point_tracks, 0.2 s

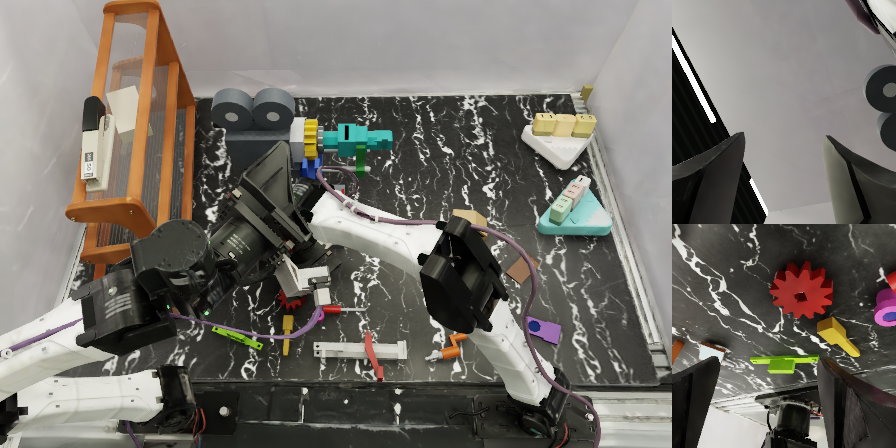R -103 104 928, -12 45 89, 70 67 -24, 75. L -72 -71 618, 60 -68 42, -35 25 90, 58. Camera 921, -4 -52 -85
0: (281.9, 254.9, 0.822)
1: (262.8, 262.8, 0.940)
2: (297.8, 298.8, 0.917)
10: (207.3, 233.0, 0.567)
11: (269.9, 176.5, 0.653)
12: (285.4, 153.8, 0.583)

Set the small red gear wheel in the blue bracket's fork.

0: (289.5, 250.2, 0.837)
1: (278.3, 262.9, 0.958)
2: (311.9, 297.5, 0.923)
10: (207.4, 233.0, 0.567)
11: (269.9, 176.6, 0.653)
12: (285.5, 153.7, 0.583)
